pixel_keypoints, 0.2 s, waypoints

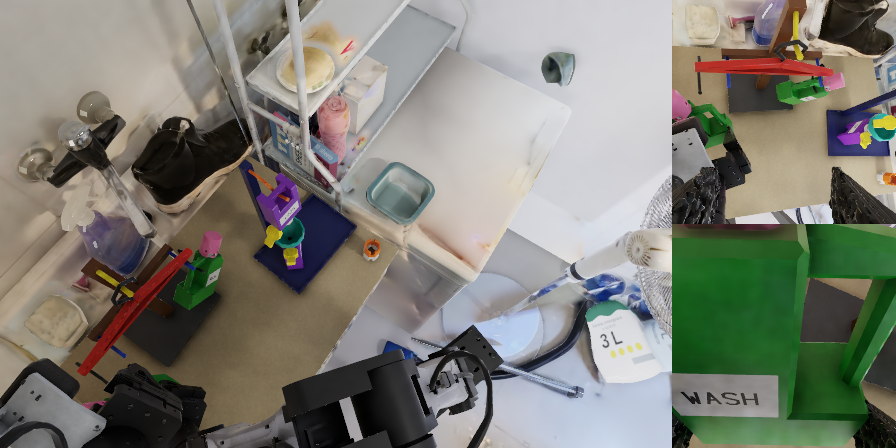R -289 300 713, -61 -14 78, 32 -94 8, 77. L -219 174 443, -38 -22 90, 62 -78 7, 55. Camera 987, 0 -39 -92

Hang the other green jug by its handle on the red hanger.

R349832494317800496329749492 L276875500311708500260803499
